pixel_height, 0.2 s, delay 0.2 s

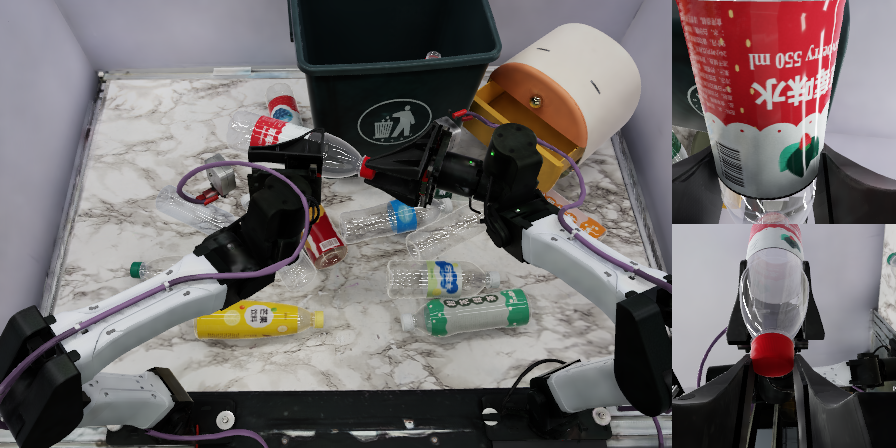R 59 678 467, -93 3 36, -3 99 -14, 29. L -37 681 504, 2 15 99, 5 -99 15, 53. Camera 974, 0 87 48, 100 0 0

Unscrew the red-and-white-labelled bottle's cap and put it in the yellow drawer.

R378168300577499469484 L314151292499502502485
